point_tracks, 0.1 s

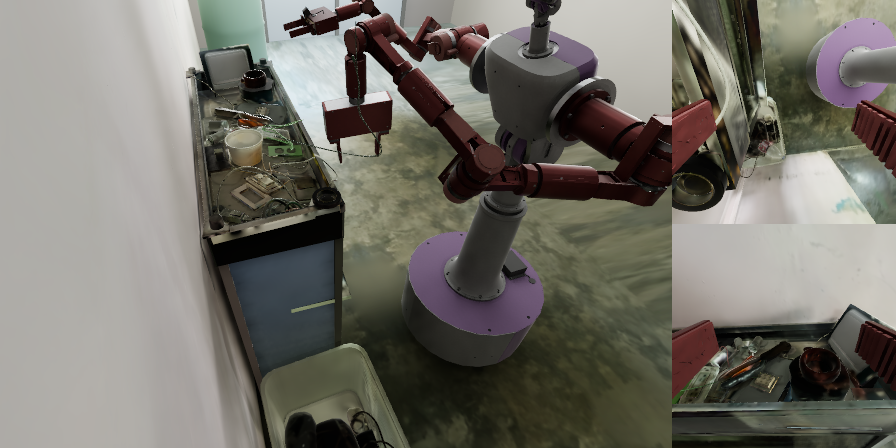R -163 -691 1345, -93 35 -9, -30 -62 73, 92. L 60 -187 1002, 7 64 77, 98 -19 7, 92. Base. Camera 697, 0 -73 -69
0: (321.7, 20.2, 1.356)
1: (293.7, 34.2, 1.304)
2: (287.0, 26.5, 1.385)
10: (357.3, 114.8, 0.910)
11: (379.1, 149.9, 1.006)
12: (338.0, 157.4, 0.998)
base: (0.000, 0.000, 0.000)

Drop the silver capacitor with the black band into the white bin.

0: (321.7, 20.2, 1.356)
1: (293.7, 34.2, 1.304)
2: (286.9, 26.6, 1.386)
10: (357.3, 114.9, 0.910)
11: (379.0, 150.0, 1.005)
12: (337.9, 157.5, 0.998)
base: (0.010, -0.001, -0.001)
